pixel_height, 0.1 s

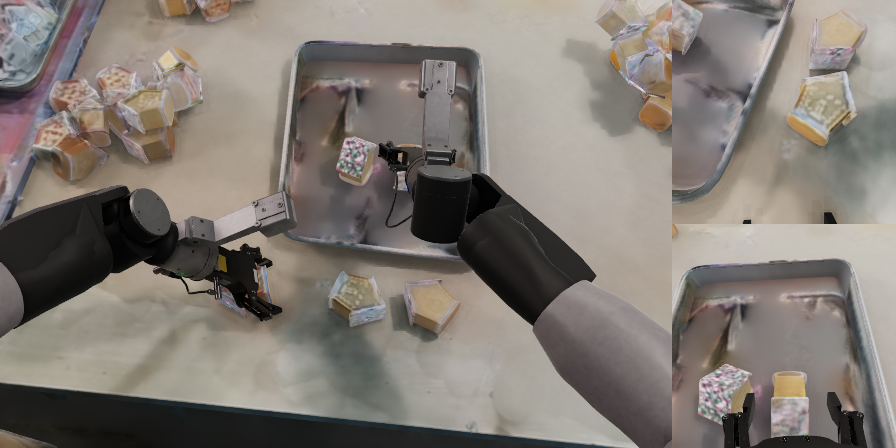R 119 761 556, 1 67 74, 99 7 -7, 69. L -99 849 375, 52 85 10, 20 0 -98, 70. Camera 874, 0 87 49, 100 0 0

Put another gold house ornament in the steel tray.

R416150112500500500501 L268285024500501499460
